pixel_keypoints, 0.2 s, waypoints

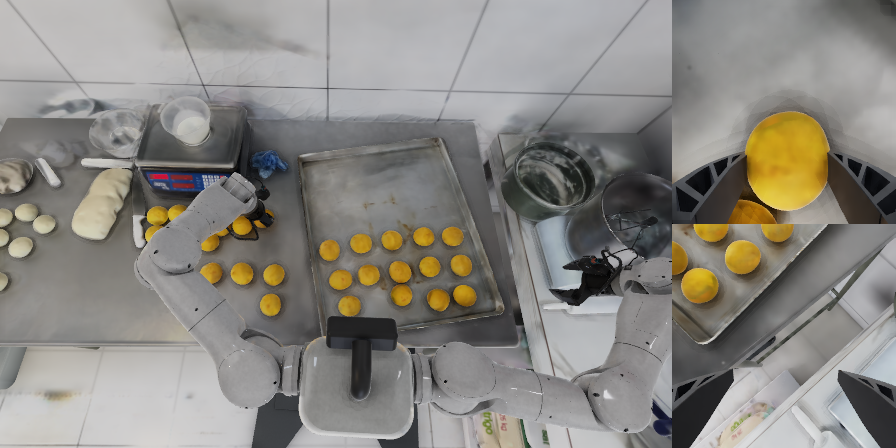R 659 166 1009, -34 11 93, 65 -69 32, 89. L -258 -20 1229, 12 26 96, 79 56 -25, 62. Camera 1135, 1 -41 -91

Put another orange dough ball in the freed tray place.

R768588500715607499733562501 L416474494435498496421482494
